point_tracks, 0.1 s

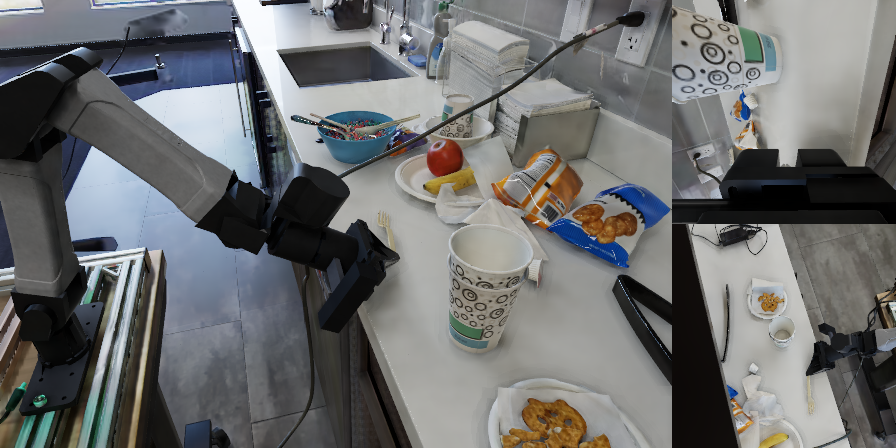R 84 47 679, 85 32 41, -49 75 44, 0. Camera 445, -3 -83 -56
0: (322.4, 230.0, 0.630)
1: (395.8, 250.4, 0.675)
2: (388.3, 260.2, 0.684)

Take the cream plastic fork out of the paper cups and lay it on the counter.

0: (322.3, 229.1, 0.629)
1: (395.9, 249.2, 0.674)
2: (388.6, 258.9, 0.683)
